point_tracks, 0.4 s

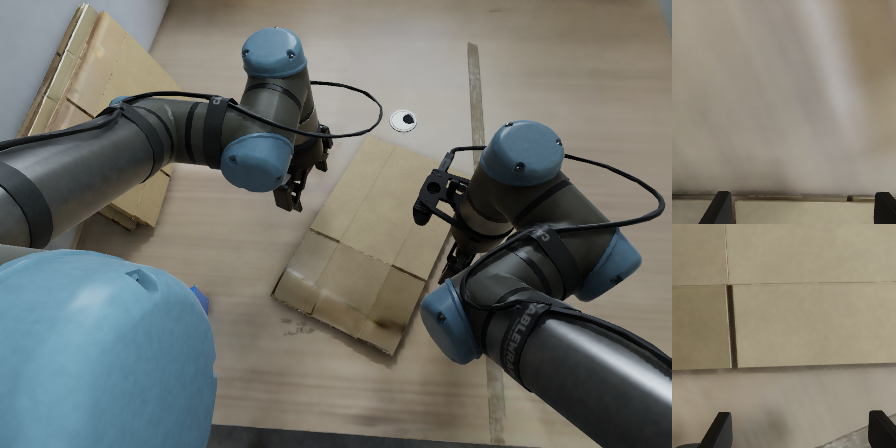R 201 55 755, 0 41 91, 47 -80 36, 88. L -48 -63 820, 8 45 89, 47 -80 36, 88. Camera 765, -4 -43 -90
0: (477.0, 228.3, 0.646)
1: (443.9, 284.8, 0.735)
2: (468.2, 231.2, 0.775)
10: (299.4, 149.4, 0.713)
11: (323.9, 166.4, 0.839)
12: (294.7, 212.6, 0.800)

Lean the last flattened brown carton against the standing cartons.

0: (475.3, 231.1, 0.654)
1: (442.7, 286.5, 0.744)
2: (467.0, 233.5, 0.783)
10: (299.6, 154.4, 0.722)
11: (323.8, 170.7, 0.849)
12: (294.8, 216.5, 0.809)
